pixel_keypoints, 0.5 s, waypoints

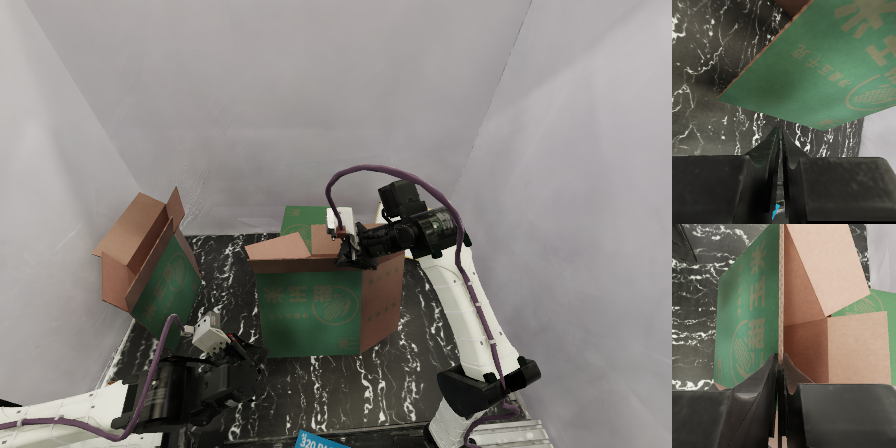R 5 82 603, -85 29 44, -4 -86 51, 2. L -166 285 625, 17 -20 96, 74 -62 -26, 0. Camera 867, 1 -71 -71

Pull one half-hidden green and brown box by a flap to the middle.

R555564473503588479503577473 L406748567434686555428692554
